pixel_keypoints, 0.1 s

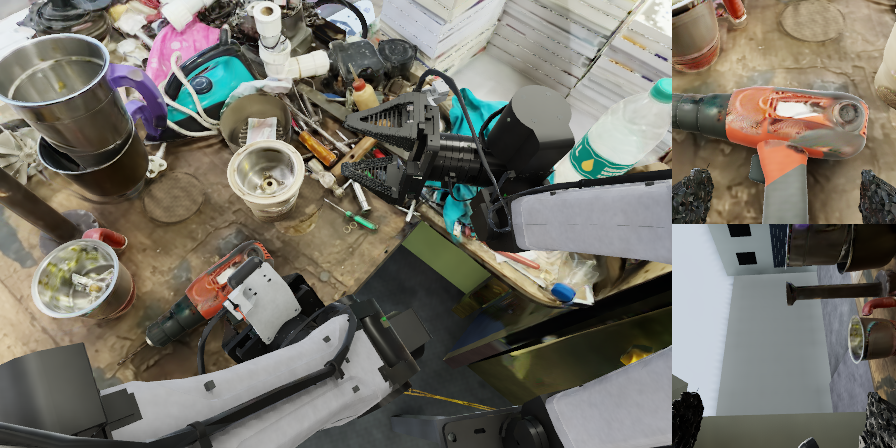R 20 -90 454, -99 -12 1, -5 48 88, 84. L -107 105 496, -62 -25 74, 68 -64 35, 71. Camera 633, 4 -43 -90

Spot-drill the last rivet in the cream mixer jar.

done
